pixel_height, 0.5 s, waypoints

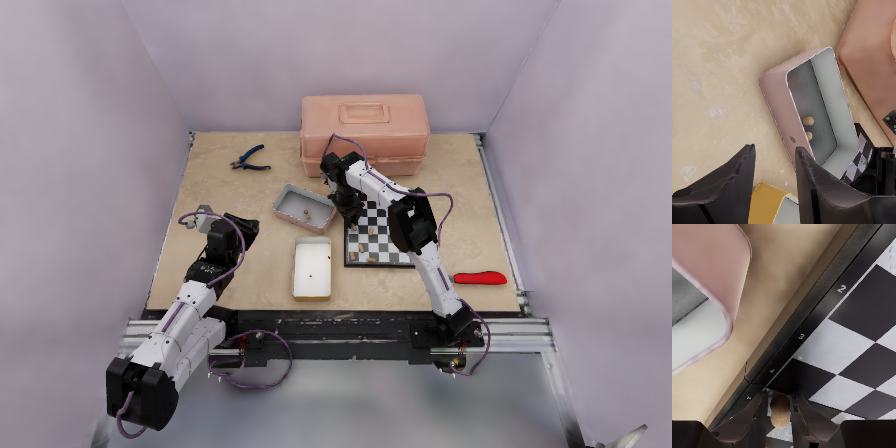R 55 933 512, 2 100 -2, 87 -1 49, 14. L -239 825 440, -6 49 87, 57 -70 43, 28. Camera 962, 0 88 48, 100 -1 0

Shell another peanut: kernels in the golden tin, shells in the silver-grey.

R351221031501500501497 L251226137500500500501
